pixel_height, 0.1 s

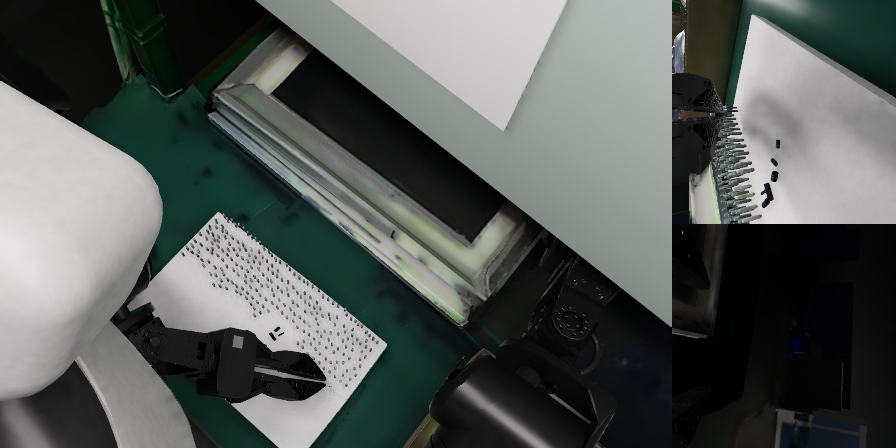R 331 699 321, 53 25 81, 84 -3 -54, 92. L -24 929 121, 79 61 -7, 9 0 100, 2. Camera 975, 0 94 35, 100 0 0

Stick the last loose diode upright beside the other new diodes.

L318382041500500500498
